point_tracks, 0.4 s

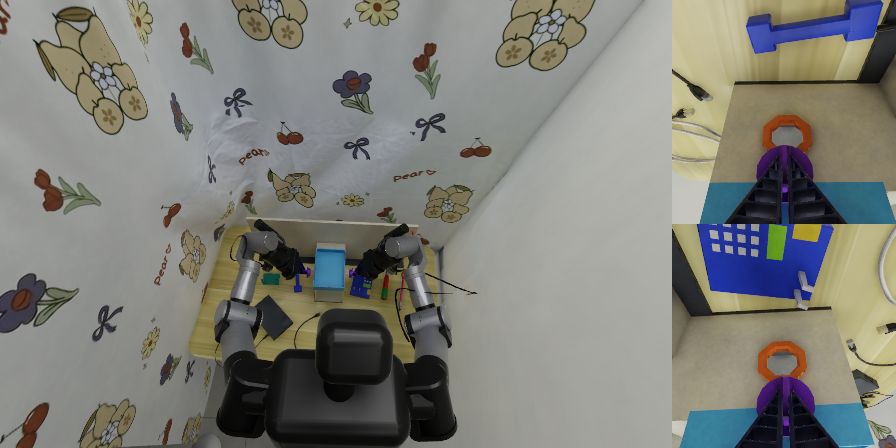R 78 198 1361, -49 45 75, -5 84 -54, 7. L -128 193 1371, 45 49 75, 4 -85 53, 7. Camera 1413, 2 -52 -85
0: (372.7, 262.6, 1.271)
1: (355.7, 270.5, 1.368)
2: (355.6, 276.7, 1.354)
10: (287.6, 259.8, 1.281)
11: (304.5, 269.1, 1.378)
12: (303.9, 275.3, 1.363)

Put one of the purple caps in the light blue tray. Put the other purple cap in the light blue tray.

0: (365.1, 257.5, 1.201)
1: (351.0, 267.6, 1.302)
2: (350.9, 272.4, 1.291)
10: (292.2, 248.8, 1.224)
11: (309.6, 259.9, 1.319)
12: (309.1, 264.6, 1.309)
